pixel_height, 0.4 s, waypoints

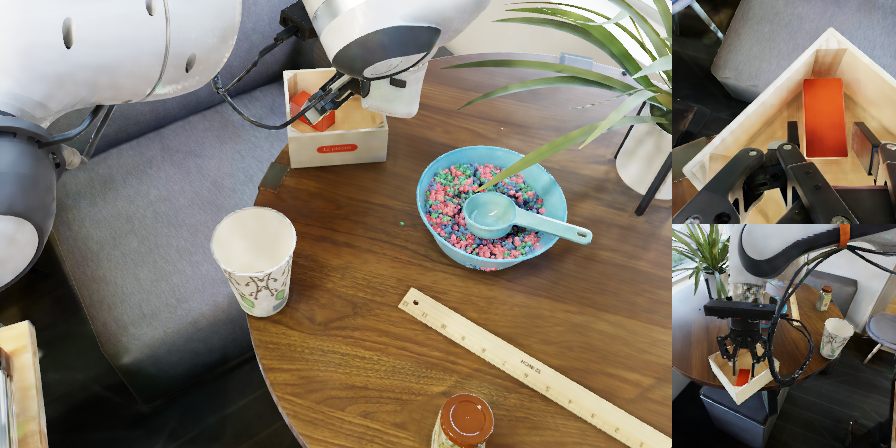R -20 603 657, -44 83 33, 64 3 77, 44. Camera 639, 0 80 60, 100 0 0

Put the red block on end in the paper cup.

R325111030502499497499
